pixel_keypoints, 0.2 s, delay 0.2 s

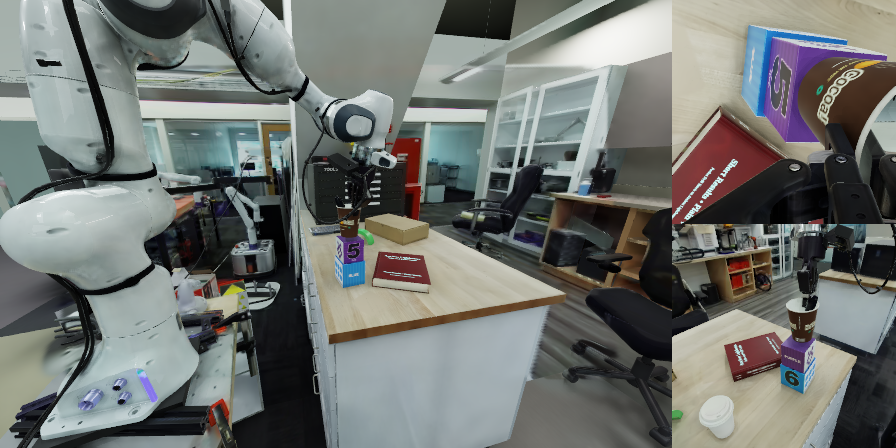R 63 -43 747, -15 86 49, -42 -50 76, 9. Camera 455, -2 -96 -28

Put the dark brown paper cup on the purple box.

R527432508521483519518479508
